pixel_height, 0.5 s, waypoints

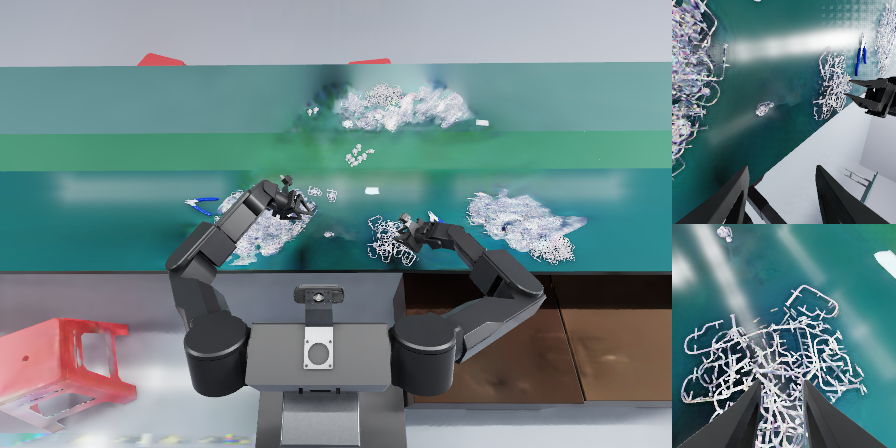R 204 1193 610, -63 69 34, 47 0 88, 31. L -121 1113 653, 70 71 -7, 70 -71 -7, 49. Camera 1237, -1 88 48, 100 1 0

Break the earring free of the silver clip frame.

R398237039499500500517 L304214126500500500502
